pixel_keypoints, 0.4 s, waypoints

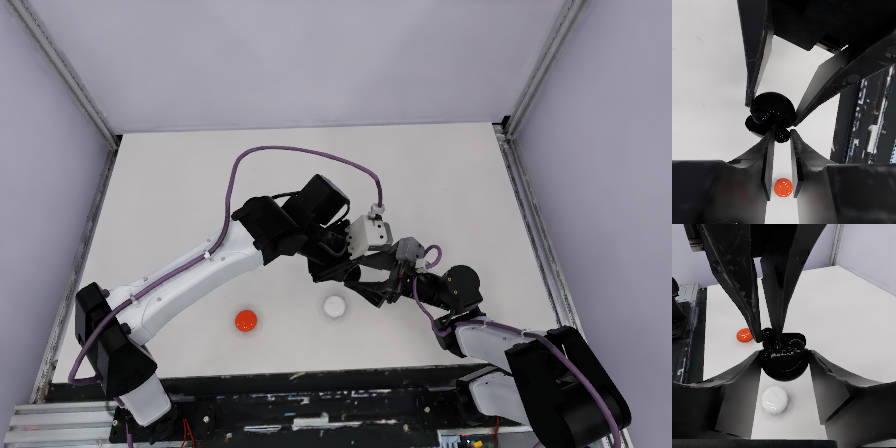R 37 93 795, -95 -31 6, 29 -82 49, 49. L 11 90 773, 59 37 72, 13 83 -54, 16. Camera 918, 0 -50 -86

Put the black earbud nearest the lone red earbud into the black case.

R578601498517582510521564484 L465534499507573503505559493
